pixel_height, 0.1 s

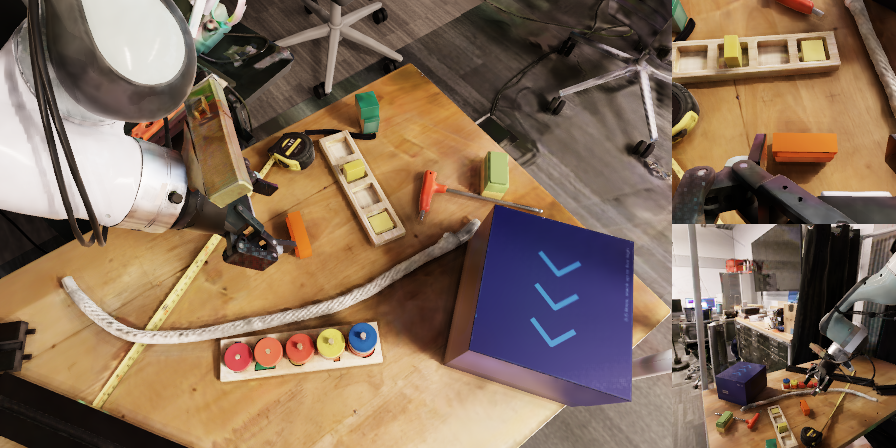R -70 506 265, 63 74 22, 32 1 -95, 81. Camera 602, 0 89 45, 100 0 0

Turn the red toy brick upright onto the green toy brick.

R274220081504502489500
